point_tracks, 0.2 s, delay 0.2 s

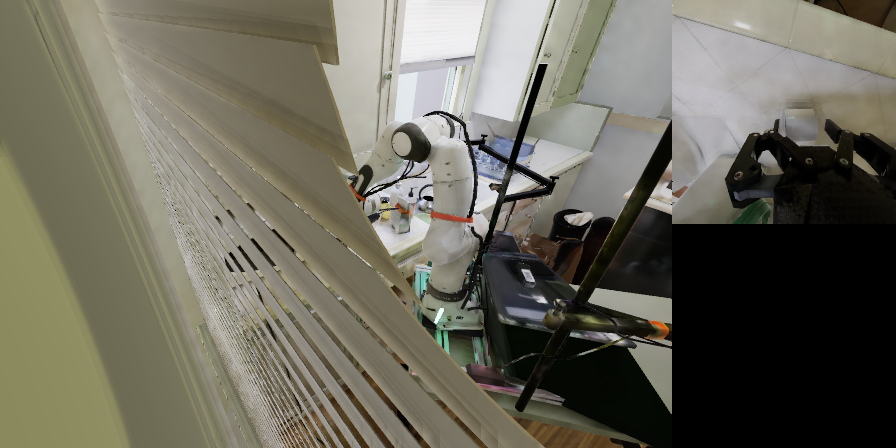R 55 83 1486, -7 79 61, -67 42 -62, 80. Camera 938, 0 -83 -56
0: (350.4, 221.4, 1.413)
1: (354.5, 237.0, 1.517)
2: (340.8, 246.5, 1.456)

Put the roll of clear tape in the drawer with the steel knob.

0: (350.3, 221.4, 1.419)
1: (353.9, 236.7, 1.524)
2: (340.5, 246.4, 1.461)
